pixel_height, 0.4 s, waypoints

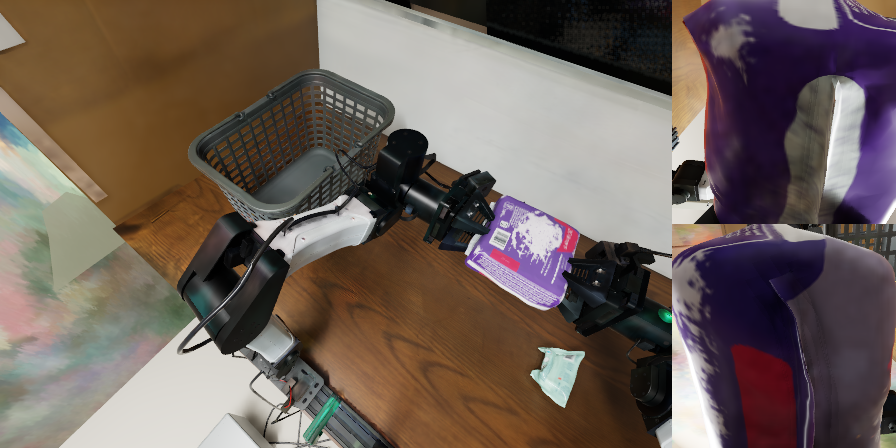R 289 402 199, -79 0 62, -1 100 -1, 29. L 230 404 243, 77 1 -64, 3 -100 2, 37. Camera 755, 0 83 56, 100 0 0

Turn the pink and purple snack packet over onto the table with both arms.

R545269350500500500488 L495240351501498498485
